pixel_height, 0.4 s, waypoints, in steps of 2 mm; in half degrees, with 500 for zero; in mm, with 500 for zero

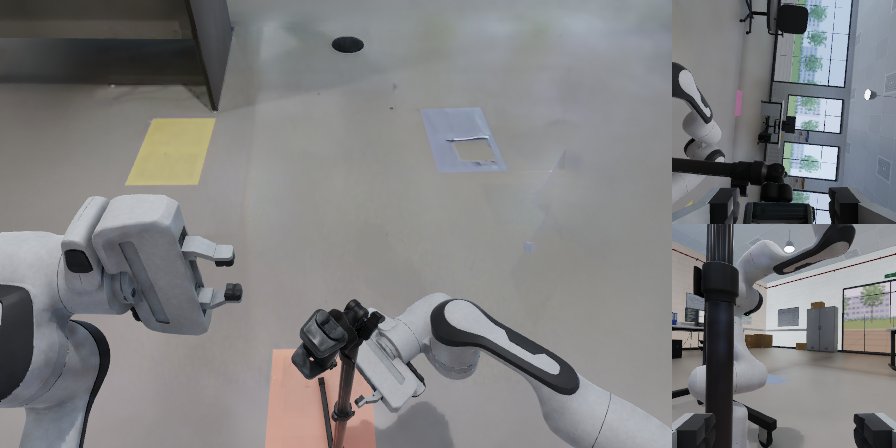R 28 839 291, -80 -1 -60, -60 -2 80, 76. L -114 398 253, 100 2 0, 2 -100 10, 51. Camera 1288, 1 77 63, 100 -1 0

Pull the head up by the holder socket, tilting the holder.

R364411220498531499502 L228275445500500500501
